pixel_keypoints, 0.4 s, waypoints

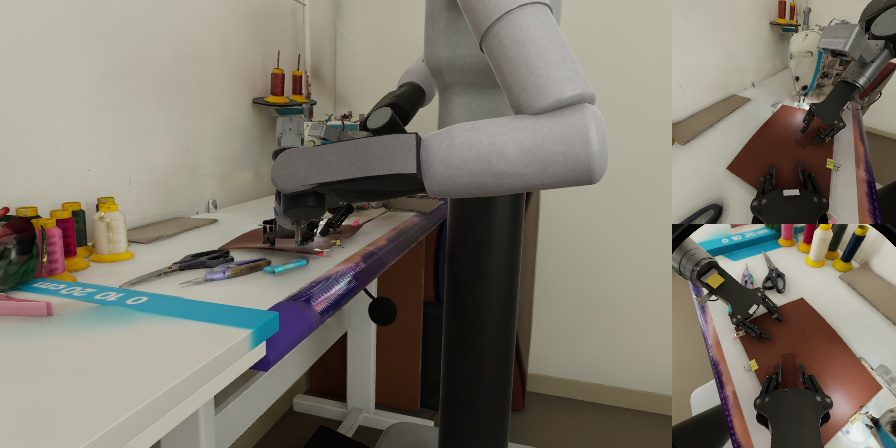R -32 8 1065, -53 80 -27, -62 -15 77, 33. L -85 26 975, -13 33 94, 99 -1 15, 44. Camera 224, 0 -98 -19

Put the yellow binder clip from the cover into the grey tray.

R517411494495487491475480498 L457490499471524499435526499
